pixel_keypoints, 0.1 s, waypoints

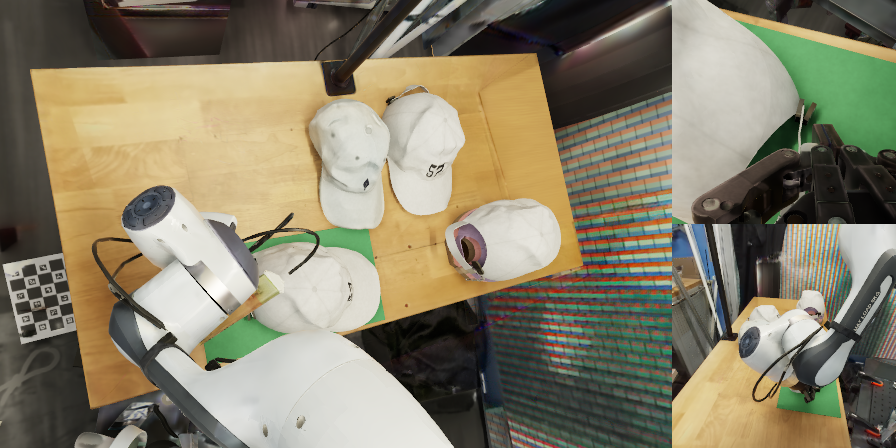R -180 152 823, 12 51 85, -83 53 -20, 0. Camera 886, 38 -12 -92

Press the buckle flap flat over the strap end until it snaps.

R374597497408620501398635500
